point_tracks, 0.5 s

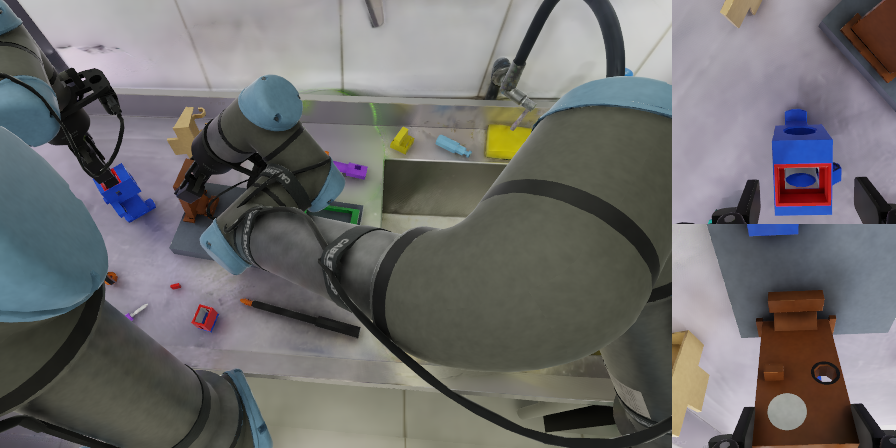R -275 -85 787, -62 27 74, -19 86 -47, 66. L -427 -99 784, 4 48 88, 60 69 -41, 64. Camera 1020, -4 -48 -88
0: (214.4, 152.9, 0.698)
1: (195.8, 159.6, 0.807)
2: (179.5, 197.4, 0.767)
10: (66.2, 126.2, 0.679)
11: (113.5, 185.5, 0.767)
12: (96.5, 156.3, 0.801)

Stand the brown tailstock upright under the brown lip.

0: (206.7, 151.5, 0.697)
1: (188.8, 168.4, 0.800)
2: (180.0, 188.6, 0.778)
10: (66.1, 126.0, 0.679)
11: (113.4, 185.4, 0.767)
12: (96.4, 156.2, 0.801)
